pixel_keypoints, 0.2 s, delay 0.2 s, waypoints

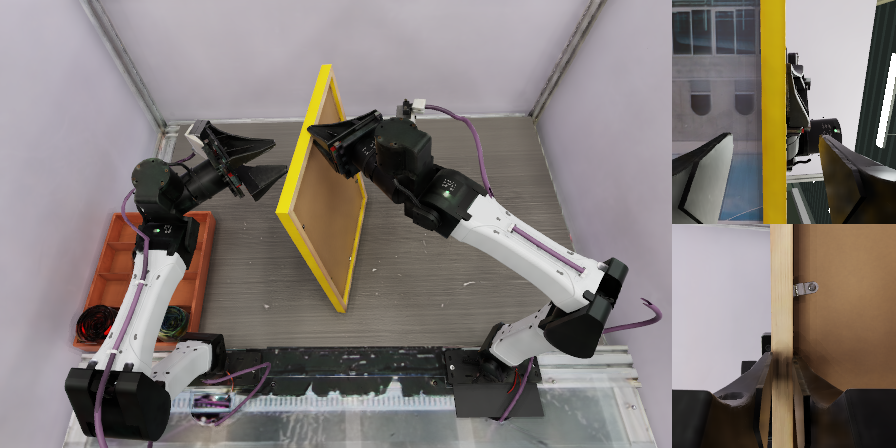R -30 -154 693, -54 -64 55, 22 52 82, 15. L -106 -113 687, 82 -55 14, -20 -52 -83, 63. Camera 954, -2 -50 -87

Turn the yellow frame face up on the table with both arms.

R523424498482356506484368489 L376457499429376504444422497
